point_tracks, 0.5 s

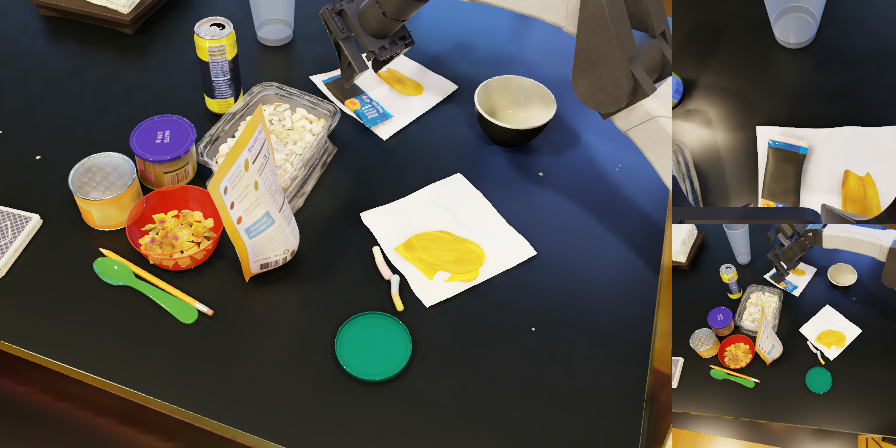R 40 -222 1048, -43 21 88, 74 -47 48, 57. Camera 712, 0 -65 -76
0: (404.2, 38.0, 0.942)
1: (343.6, 84.0, 1.029)
2: (381.5, 64.6, 1.066)

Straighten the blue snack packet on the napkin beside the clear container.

0: (402.1, 43.8, 0.943)
1: (341.3, 88.6, 1.030)
2: (379.9, 70.1, 1.067)
